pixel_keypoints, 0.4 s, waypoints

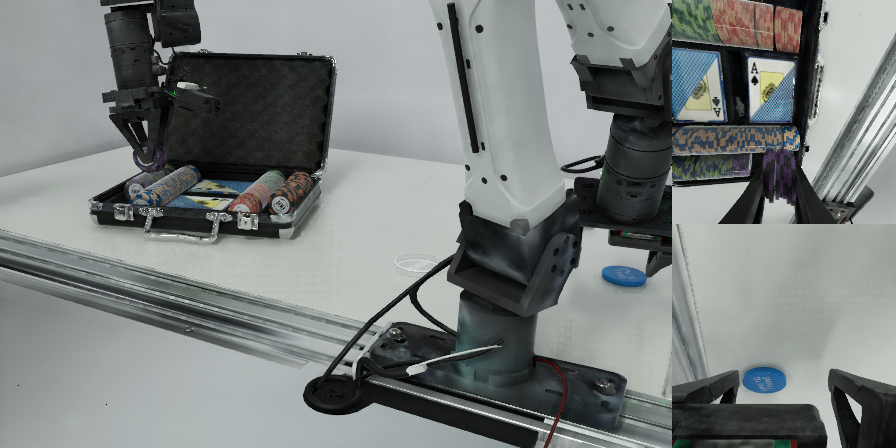R 300 40 729, 14 68 72, -95 -12 30, 70. L -264 -102 958, 13 97 18, -15 20 -97, 25. Camera 318, 1 -95 -32

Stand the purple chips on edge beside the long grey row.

R809447517837567517745549522 L278271504283402522296393516
